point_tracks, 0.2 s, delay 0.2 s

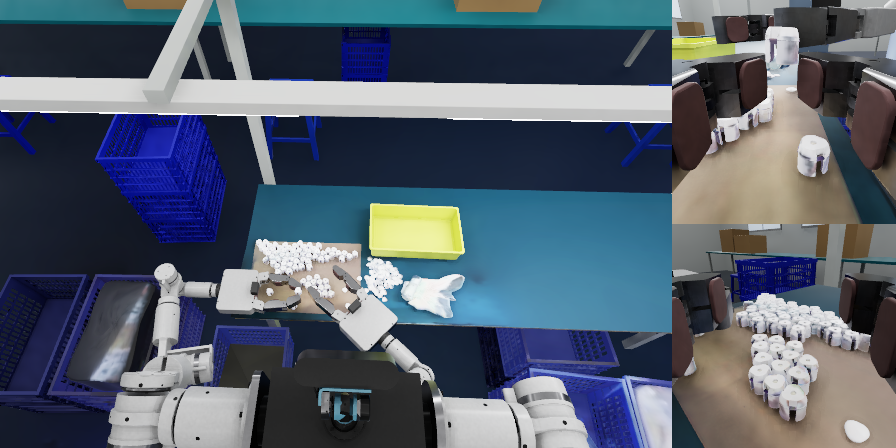R -44 198 1342, -68 -58 45, 73 -55 40, 101. L -127 246 1350, 100 2 -3, -4 85 -52, 26. Camera 1332, -1 -55 -83
0: (347.2, 303.4, 1.288)
1: (310.4, 291.1, 1.317)
2: (336.1, 270.0, 1.366)
10: (266.4, 292.6, 1.354)
11: (299.6, 299.8, 1.338)
12: (300.7, 287.5, 1.362)

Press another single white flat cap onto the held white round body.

0: (362.1, 305.7, 1.322)
1: (328.7, 287.7, 1.361)
2: (356.6, 271.7, 1.401)
10: (278.1, 291.1, 1.355)
11: (311.0, 299.7, 1.337)
12: (312.4, 287.4, 1.361)
